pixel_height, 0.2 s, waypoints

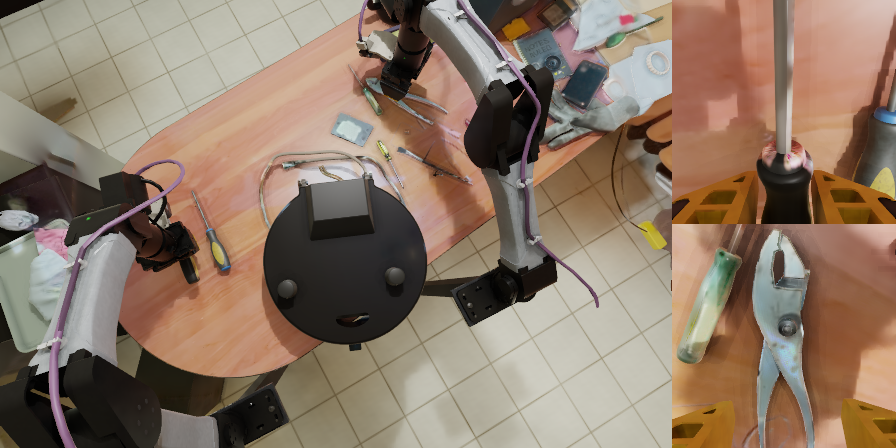R 142 723 449, 0 100 -1, 50 1 87, 51. L -314 730 77, 0 100 -2, 88 1 47, 23. Camera 775, 0 98 18, 100 0 0

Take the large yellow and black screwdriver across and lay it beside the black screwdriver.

R398086035501500501501 L185252030501499500477
